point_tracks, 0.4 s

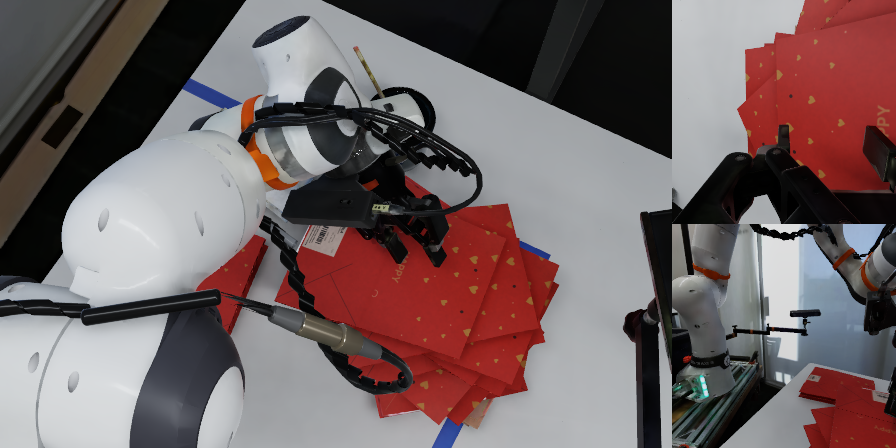R 104 40 1140, 47 71 52, -71 -4 70, 58. Camera 1251, 0 -40 -91
0: (375.8, 185.2, 1.078)
1: (443.8, 258.0, 1.112)
2: (395.4, 254.0, 1.167)

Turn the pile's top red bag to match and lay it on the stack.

0: (331.4, 154.8, 1.113)
1: (392.2, 235.7, 1.133)
2: (349.9, 232.9, 1.191)
